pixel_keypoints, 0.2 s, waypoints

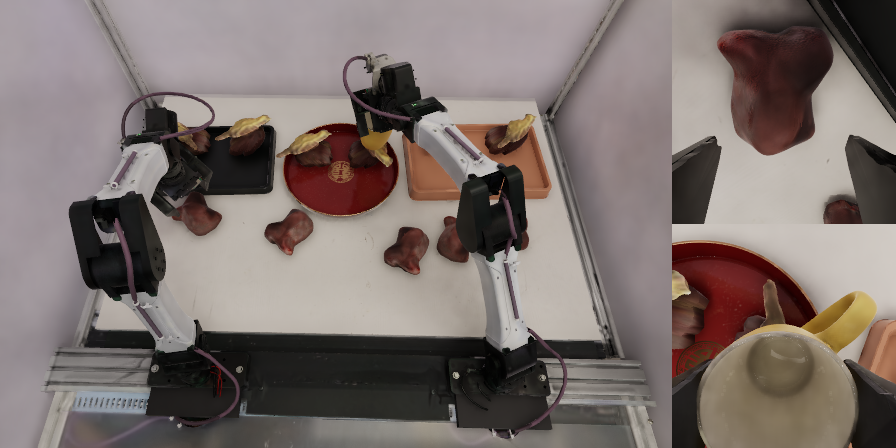R 94 -252 1054, -29 -33 90, 93 -32 18, 80. L -343 -62 1012, -22 22 95, 62 -72 31, 85. Camera 939, -1 -50 -87

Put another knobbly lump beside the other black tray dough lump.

R559366515529367520550356513 L349440495372443497336492491
